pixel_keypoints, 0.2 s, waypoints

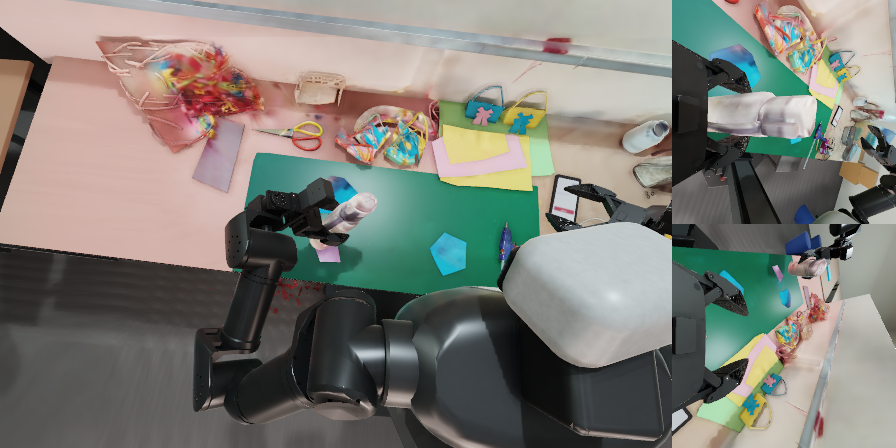R 540 -57 767, -65 -43 62, 65 -74 16, 82. L 22 -2 821, 68 10 73, 22 92 -33, 68. Camera 975, 0 -20 -98

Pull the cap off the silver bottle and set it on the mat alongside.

R754496508686500497702446502 L493497525533518503531493485
